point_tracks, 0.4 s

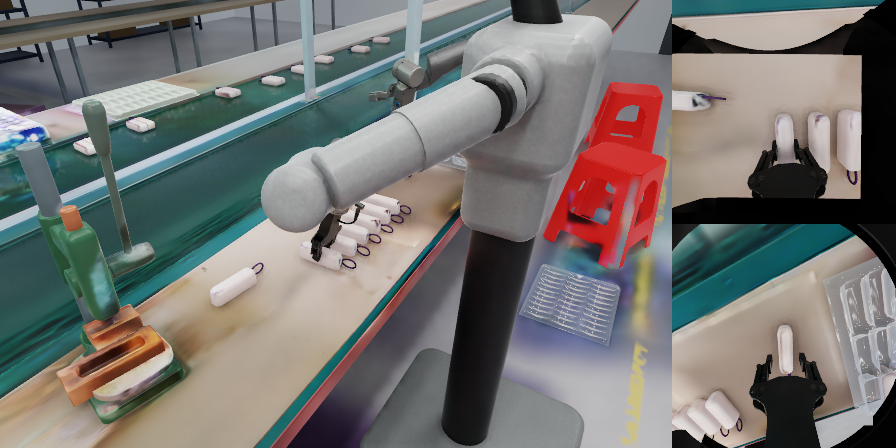R 171 -225 1459, -11 74 66, 82 -31 48, 51. L -34 65 1069, -23 74 64, 54 -45 71, 28. Camera 640, -2 -85 -52
0: (398.7, 117.1, 1.379)
1: (382.3, 154.3, 1.442)
2: (399.7, 149.0, 1.476)
10: (332.9, 212.9, 0.993)
11: (327.1, 247.4, 1.086)
12: (315.2, 257.8, 1.052)

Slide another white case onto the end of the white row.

0: (398.9, 117.1, 1.380)
1: (382.4, 154.3, 1.442)
2: (400.0, 148.9, 1.476)
10: (333.3, 212.5, 0.994)
11: (326.8, 247.6, 1.085)
12: (316.4, 256.7, 1.055)
